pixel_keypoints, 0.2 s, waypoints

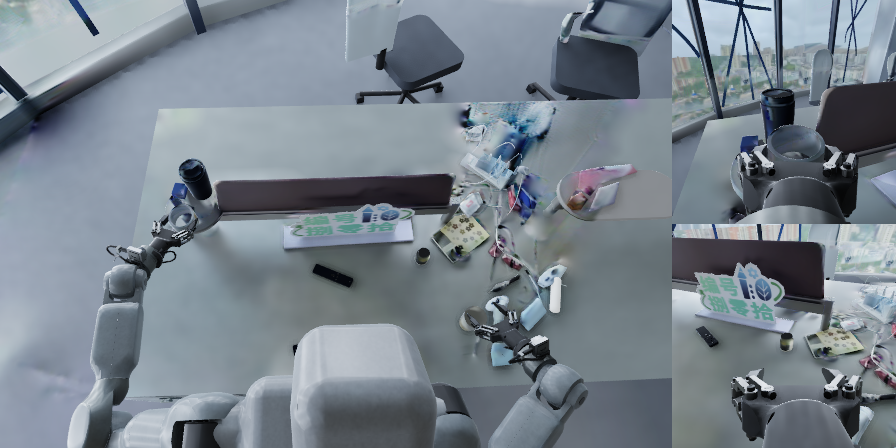R 435 255 1191, -33 -41 85, 92 -35 19, 89. L -481 -25 1265, 26 -66 70, 96 26 -12, 84. Camera 1394, 1 -44 -90

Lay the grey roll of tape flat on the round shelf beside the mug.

L330527501362494502338483500
